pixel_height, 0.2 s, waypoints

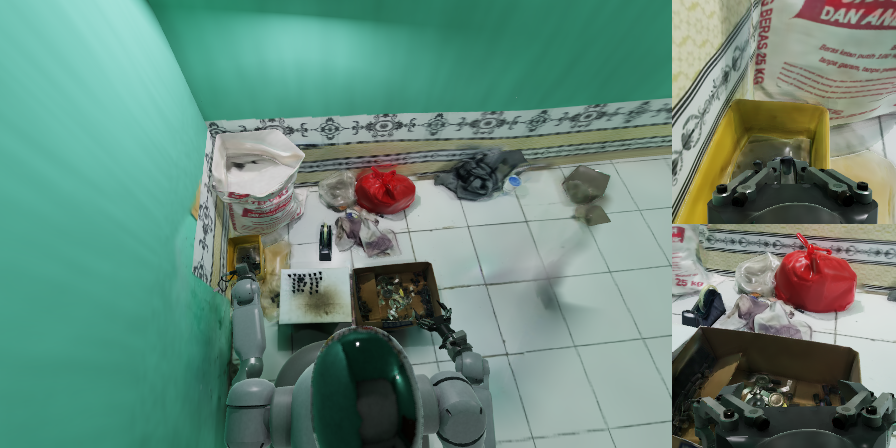R 347 1279 283, -27 55 79, 94 -2 33, 97. L -396 1387 519, -22 67 71, 96 0 29, 12. Camera 1534, 0 90 44, 100 0 0

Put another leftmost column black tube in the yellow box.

L249258120501500500495
